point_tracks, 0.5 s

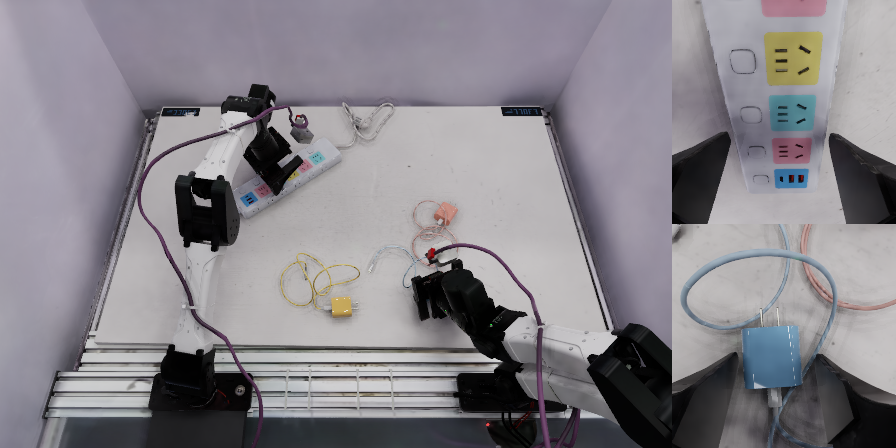R 206 146 1004, -31 -33 89, 92 -36 19, 62. L -169 -114 1141, 22 39 89, 60 67 -44, 83. Camera 962, -3 -52 -86
0: (459.2, 318.2, 0.897)
1: (412.8, 297.2, 0.996)
2: (445.3, 283.1, 1.012)
10: (250.1, 153.4, 1.034)
11: (279.9, 191.8, 1.118)
12: (258.1, 166.1, 1.164)

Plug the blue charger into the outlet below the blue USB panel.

0: (460.2, 316.2, 0.899)
1: (419.8, 293.6, 1.000)
2: (435.6, 285.4, 1.009)
10: (250.6, 156.8, 1.043)
11: (280.1, 194.8, 1.127)
12: (258.3, 169.4, 1.173)
